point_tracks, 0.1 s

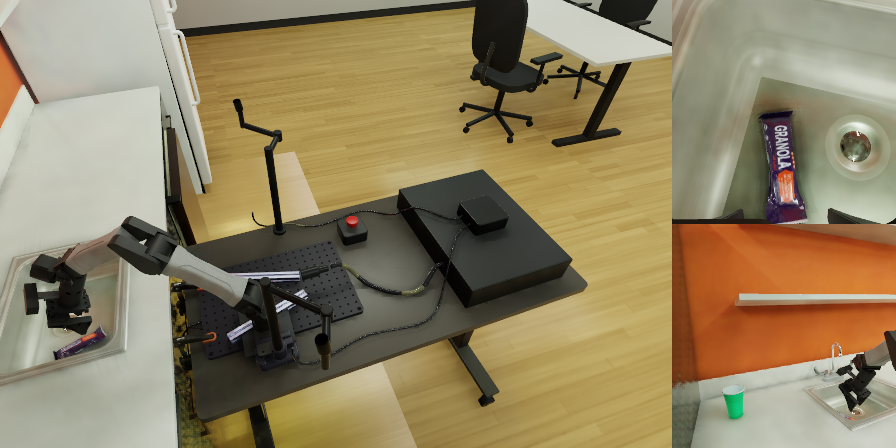R -740 285 1175, -42 81 41, -54 -58 60, 73. Camera 1117, 0 -72 -70
0: (89.2, 291.2, 1.127)
1: (84.7, 333.7, 1.147)
2: (79.5, 310.5, 1.203)

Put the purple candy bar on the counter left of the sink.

0: (91.9, 299.3, 1.148)
1: (89.3, 341.2, 1.169)
2: (83.3, 318.6, 1.225)
